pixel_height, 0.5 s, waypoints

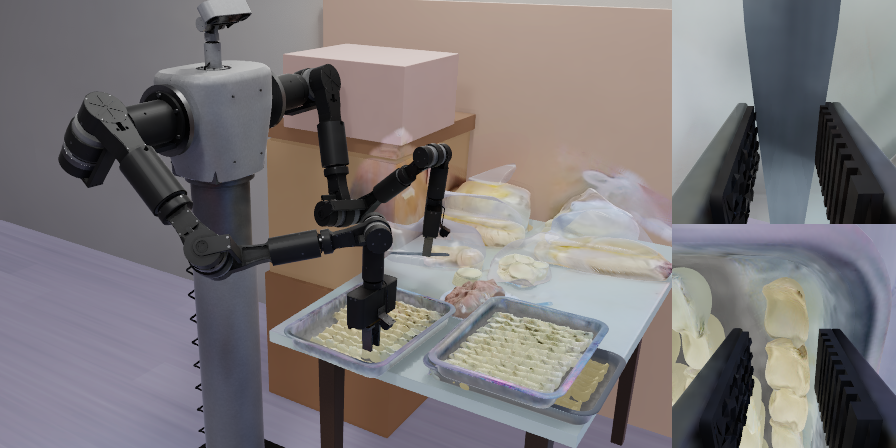R 80 831 1493, -1 100 0, -60 -1 -80, 23. L 258 793 1956, -10 99 -1, -14 -3 -99, 21. Camera 912, 0 34 94, 100 0 0

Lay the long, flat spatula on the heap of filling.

R371342081500500500501 L454267124498536496494
